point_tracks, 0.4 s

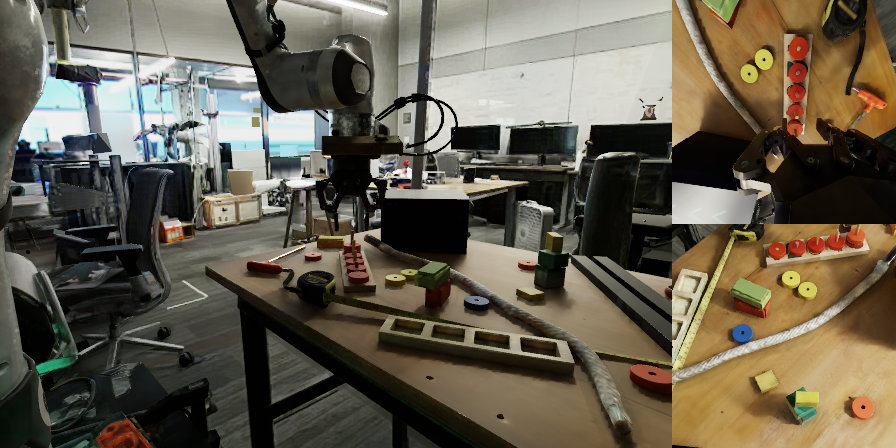R 31 5 792, 1 98 21, -100 2 -4, 50. Camera 248, -2 -98 -20
0: (351.2, 165.7, 0.768)
1: (369.0, 225.9, 0.794)
2: (334.1, 226.7, 0.791)

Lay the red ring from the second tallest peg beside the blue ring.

0: (353.2, 190.9, 0.778)
1: (370.8, 249.5, 0.804)
2: (336.0, 250.3, 0.801)
